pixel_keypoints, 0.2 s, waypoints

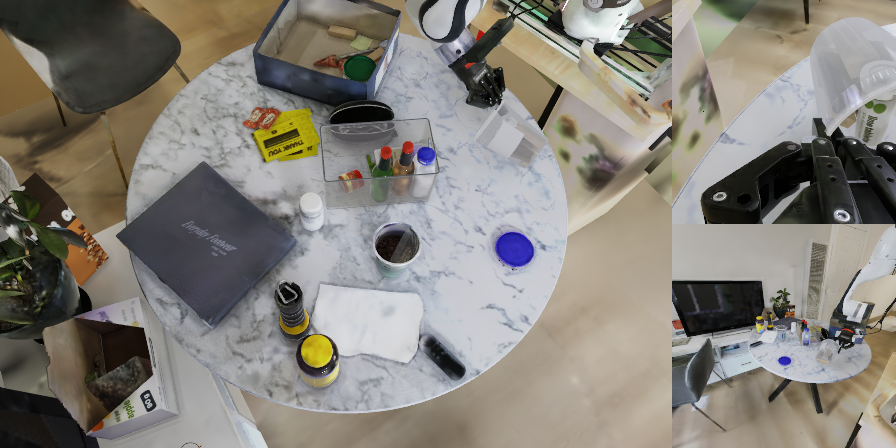R 400 -275 1264, 66 72 24, -64 69 -33, 5. Camera 1094, 0 -45 -89

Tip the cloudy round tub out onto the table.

R634281512667336504663342505
